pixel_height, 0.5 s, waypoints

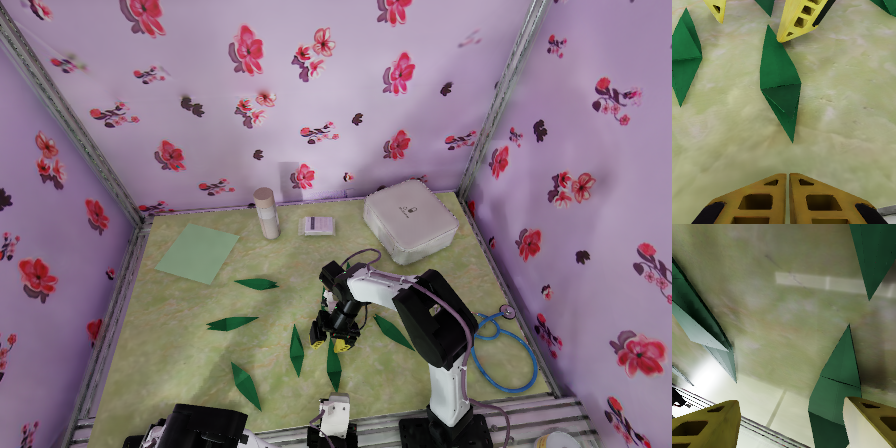R -21 869 310, -39 84 -38, 90 43 2, 50. L 0 851 162, 5 58 81, 100 1 -7, 0. Camera 902, 0 77 64, 100 0 0

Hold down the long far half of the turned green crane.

R322346048495499507499 L334407050501498500500
